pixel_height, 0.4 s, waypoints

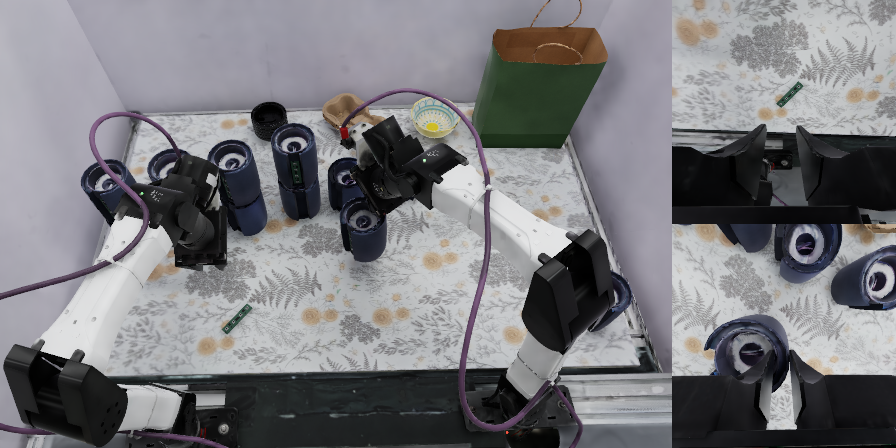R 55 768 538, -34 80 49, 79 -5 62, 16. L -244 766 413, -3 94 35, 100 1 5, 34. Camera 952, -2 84 54, 100 3 0

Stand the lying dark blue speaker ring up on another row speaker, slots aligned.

R373165259515495514484 L210262186500500500501
